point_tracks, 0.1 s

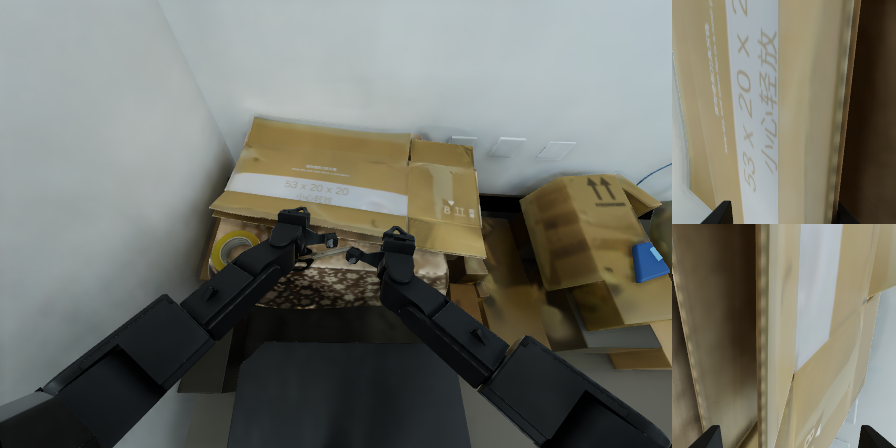R 141 36 657, 15 -51 85, 8 -85 -52, 54. L -86 -19 693, 16 -47 87, -8 87 49, 39. Base. Camera 653, -1 -49 -87
0: (395.8, 271.4, 0.555)
1: (391.4, 251.1, 0.676)
2: (397.1, 226.0, 0.638)
10: (287.8, 241.7, 0.589)
11: (302.2, 226.7, 0.707)
12: (302.6, 206.3, 0.678)
base: (0.000, 0.000, 0.000)

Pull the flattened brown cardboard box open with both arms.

0: (394.9, 271.3, 0.565)
1: (390.5, 251.8, 0.686)
2: (395.7, 227.0, 0.649)
10: (287.5, 239.8, 0.584)
11: (302.3, 224.5, 0.702)
12: (302.6, 204.0, 0.673)
